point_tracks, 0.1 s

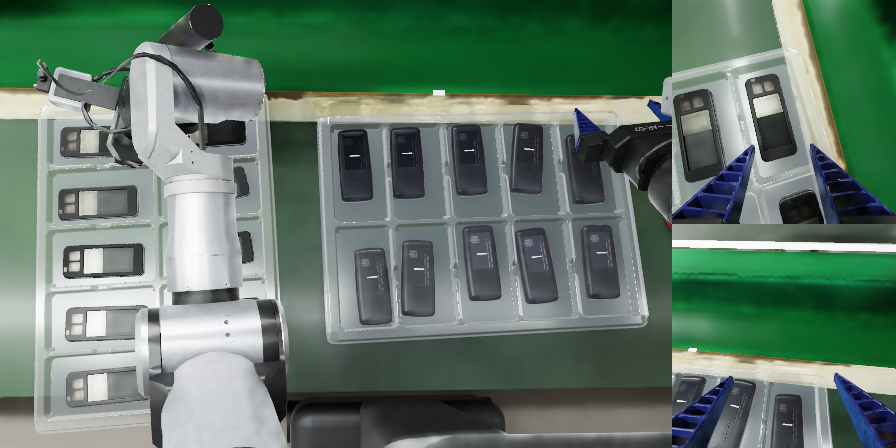R 374 -153 802, -15 -68 72, 99 -13 9, 103. L -297 -133 831, -60 1 80, 18 -97 15, 57. Camera 862, 6 -19 -98
0: (665.2, 163.8, 0.716)
1: (572.1, 114.3, 0.797)
2: (659.6, 104.1, 0.808)
10: (151.9, 114.0, 0.735)
11: (127.8, 101.4, 0.837)
12: (114.7, 154.3, 0.825)

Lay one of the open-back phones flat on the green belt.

10: (148.9, 105.4, 0.737)
11: (122.6, 100.4, 0.839)
12: (115.2, 152.7, 0.826)
